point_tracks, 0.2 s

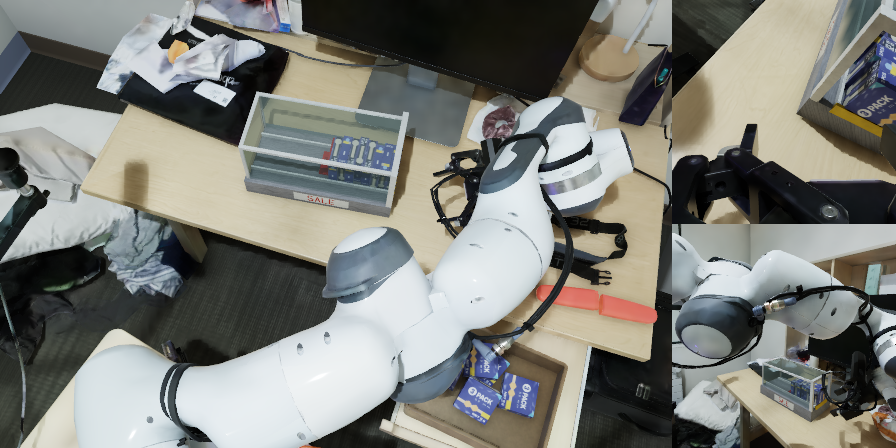R 200 -49 1127, -76 20 62, -14 -98 15, 88. Camera 1122, 0 -43 -90
0: (496.2, 183.9, 1.053)
1: (443.4, 226.0, 1.119)
2: (434.3, 172.2, 1.135)

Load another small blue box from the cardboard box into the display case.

0: (498.5, 186.1, 1.044)
1: (450.1, 231.9, 1.114)
2: (433.3, 179.0, 1.121)
